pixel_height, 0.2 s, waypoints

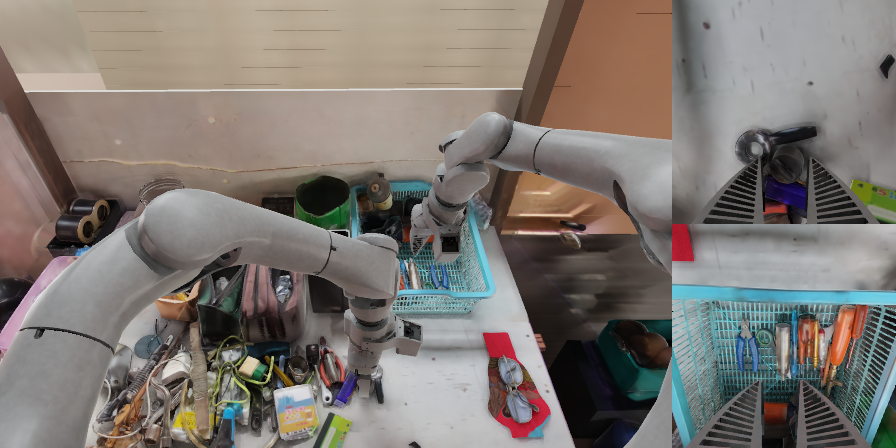R 201 715 680, 0 94 34, -100 0 -1, 34. L 57 857 439, 0 100 1, -12 1 -99, 45. Camera 883, 0 68 73, 100 0 0

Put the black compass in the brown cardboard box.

R425249169500500500502 L365381026499500500474
